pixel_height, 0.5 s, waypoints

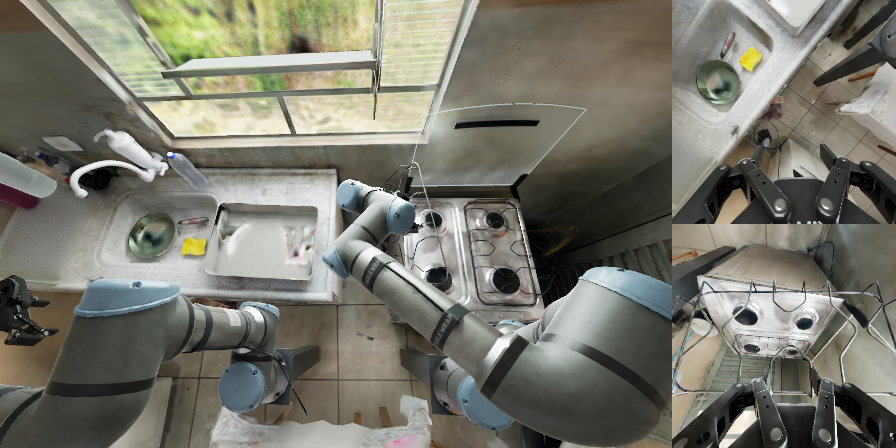R 194 801 332, 68 73 9, -12 0 99, 61. L -829 700 32, 0 100 -1, 62 0 -79, 88. Camera 1083, -8 93 37, 100 8 0

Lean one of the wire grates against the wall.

R373184386501449499460 L052318382
